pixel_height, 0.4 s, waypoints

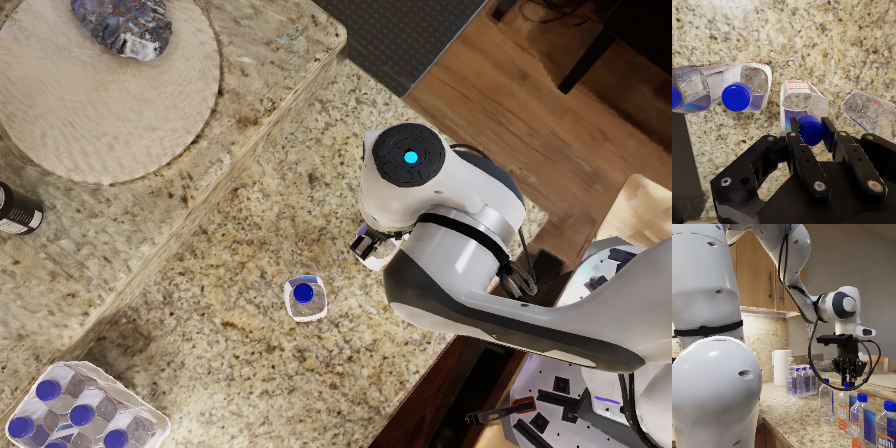R 67 958 185, 1 100 -2, -64 -1 -77, 29. Camera 1150, 0 98 20, 100 0 0

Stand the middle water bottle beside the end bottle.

R397233181502499501471
